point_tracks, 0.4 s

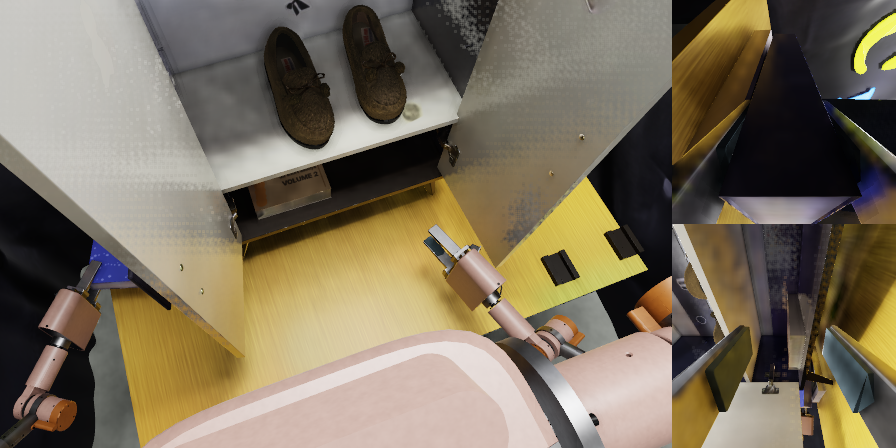R 200 28 997, -61 -72 32, 0 41 91, 50. L -522 103 1070, 22 -84 50, 6 -50 -86, 37. Camera 1108, 0 -40 -91
0: (474.9, 282.3, 0.958)
1: (436.9, 231.0, 0.965)
2: (430.5, 244.1, 1.029)
10: (71.4, 322.3, 1.010)
11: (93.4, 265.5, 1.045)
12: (102.9, 276.3, 1.095)

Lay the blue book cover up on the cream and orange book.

0: (474.9, 282.3, 0.958)
1: (436.9, 231.0, 0.965)
2: (430.5, 244.3, 1.029)
10: (64.5, 349.9, 0.979)
11: (89.3, 292.7, 1.020)
12: (93.4, 295.4, 1.038)
